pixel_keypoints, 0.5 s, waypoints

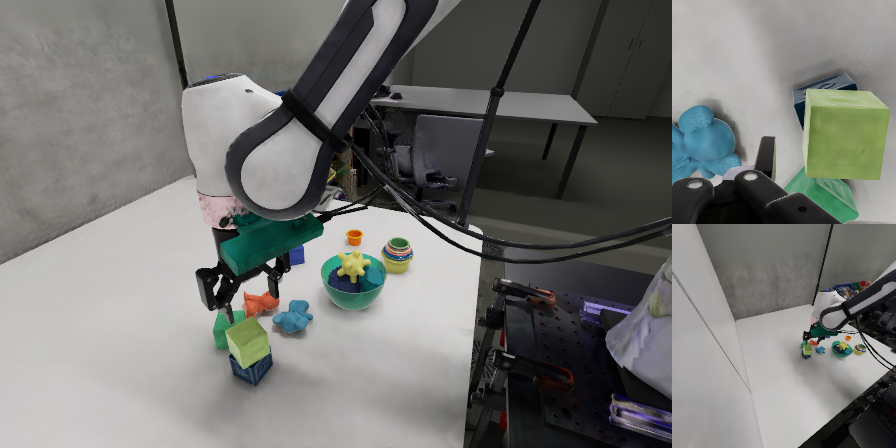R -135 135 556, 1 88 48, -73 34 -59, 79. Camera 571, 0 -86 -50

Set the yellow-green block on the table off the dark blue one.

R399587587434645579382690586
